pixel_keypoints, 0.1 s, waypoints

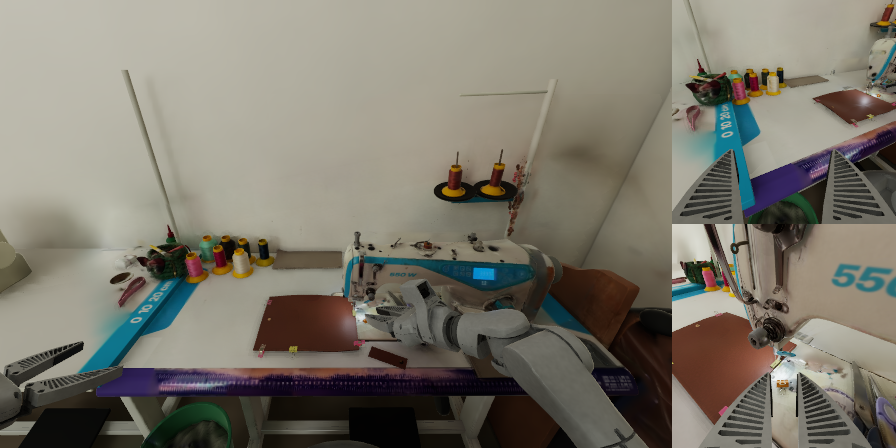R 103 238 711, -51 17 85, 80 -28 53, 32. L -467 263 527, 37 5 93, 91 18 -37, 119. Base. Camera 582, 0 -89 -45

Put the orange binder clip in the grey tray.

R571643506530642500546626507 L169749499284722501242683499 B500500500
